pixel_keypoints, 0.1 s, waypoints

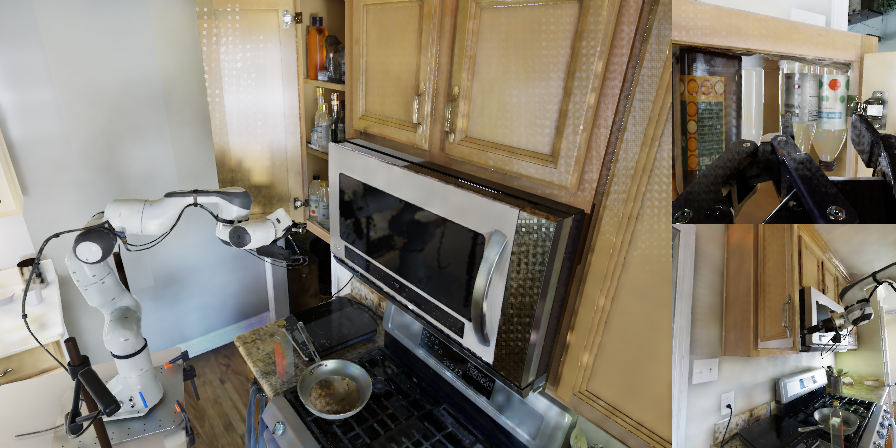R -138 2 1583, 44 -11 89, -89 -16 42, 47. Camera 1243, -1 -91 -41

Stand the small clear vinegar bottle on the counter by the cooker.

R453477514476476516462472512
